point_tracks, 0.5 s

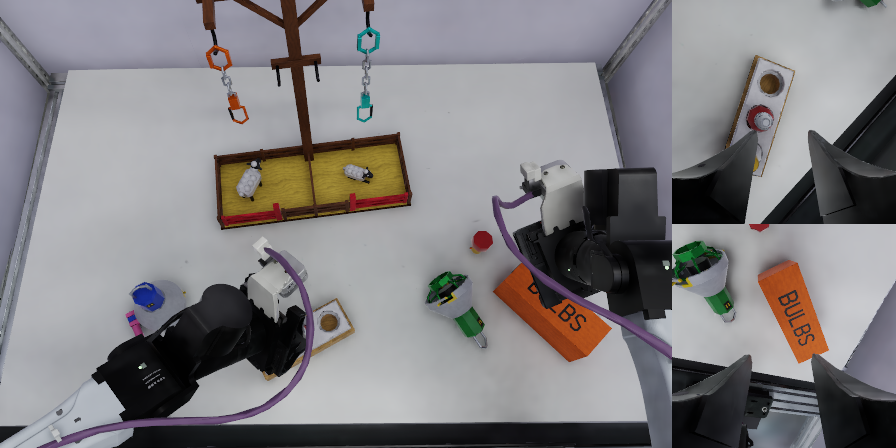R 294 66 697, 1 -4 100, 93 -38 -2, 53. L -61 152 756, 65 -17 75, 71 49 -51, 46. Camera 899, -2 -37 -93
0: (603.7, 288.4, 0.578)
1: (532.4, 284.3, 0.698)
2: (584.3, 263.4, 0.697)
10: (226.6, 360.5, 0.666)
11: (309.4, 344.3, 0.739)
12: (278.5, 317.2, 0.772)

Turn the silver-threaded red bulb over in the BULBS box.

0: (625.5, 320.1, 0.541)
1: (545.2, 290.4, 0.661)
2: (604.5, 289.5, 0.659)
10: (235.0, 357.5, 0.670)
11: (304.9, 349.7, 0.761)
12: (278.0, 314.5, 0.781)
